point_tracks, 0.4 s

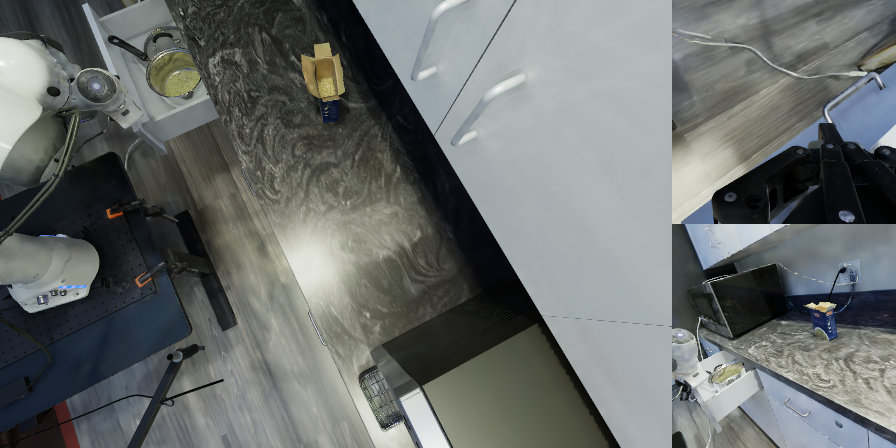R -659 -371 1054, -43 -21 88, 12 -98 -18, 0. Camera 897, 0 -21 -98
0: (111.2, 96.3, 0.949)
1: (116.4, 103.9, 1.056)
2: (116.5, 97.0, 1.053)

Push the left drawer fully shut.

0: (132.8, 88.2, 0.964)
1: (146.7, 98.2, 1.081)
2: (145.7, 91.3, 1.076)
